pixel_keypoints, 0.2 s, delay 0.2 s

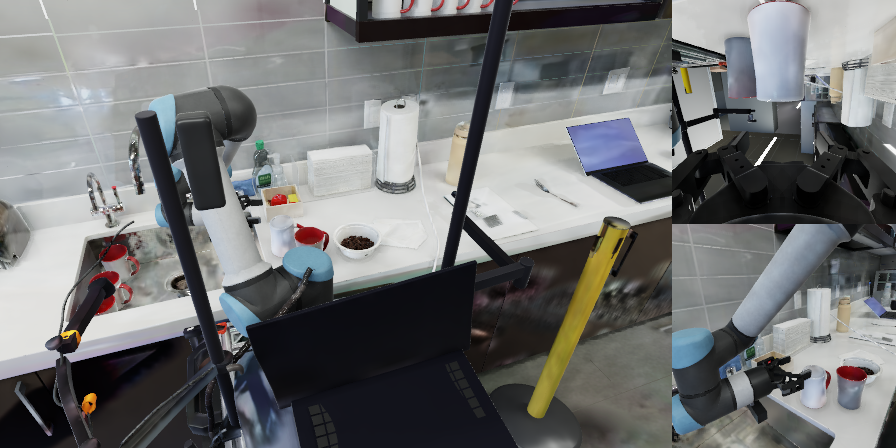R -234 -40 1307, 100 -5 5, -7 -62 78, 85. Camera 885, 0 -81 -58

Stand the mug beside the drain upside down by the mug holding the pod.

done
